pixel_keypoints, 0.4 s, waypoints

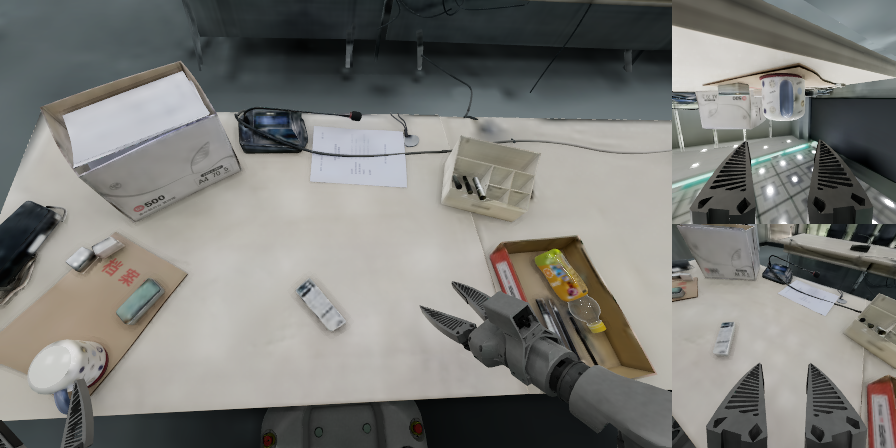R 223 159 620, -37 -20 91, 83 -51 22, 79. L -521 319 517, -48 -83 28, -87 43 -24, 119. Camera 760, 5 -42 -91

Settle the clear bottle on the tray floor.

R726652521649631523685589519 L221869500159806499250736501
